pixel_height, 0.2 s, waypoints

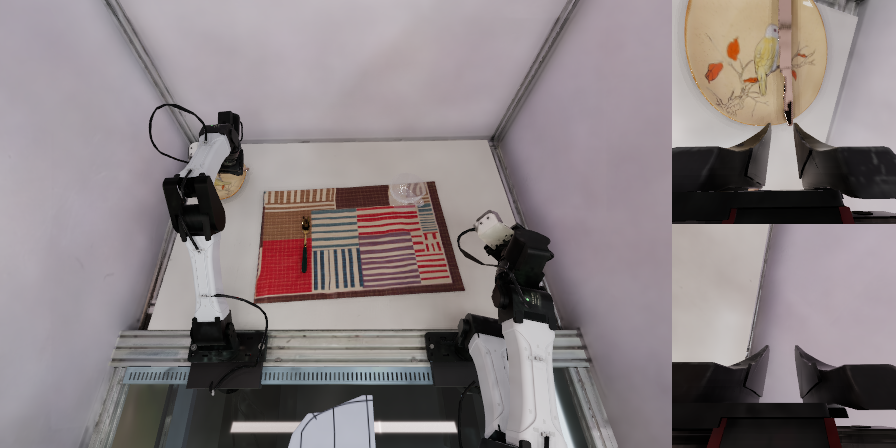R 440 658 312, 51 44 73, 47 -86 19, 38. L -363 785 684, -44 84 31, -3 -36 93, 31. Camera 860, -2 86 51, 100 3 0

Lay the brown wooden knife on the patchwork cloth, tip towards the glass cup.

R530249196497498500499 L230166082503494504501
